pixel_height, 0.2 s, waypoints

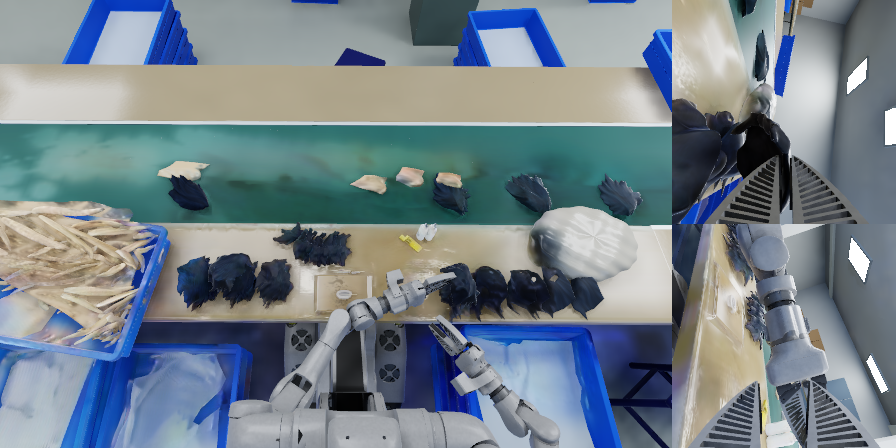R 333 1216 237, -59 9 80, 16 -96 23, 49. L 395 1207 390, 93 0 37, -8 -98 19, 9. Camera 1360, 1 90 44, 100 -1 0

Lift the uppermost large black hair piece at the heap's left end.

R437324145500500500501 L427276171494494485491
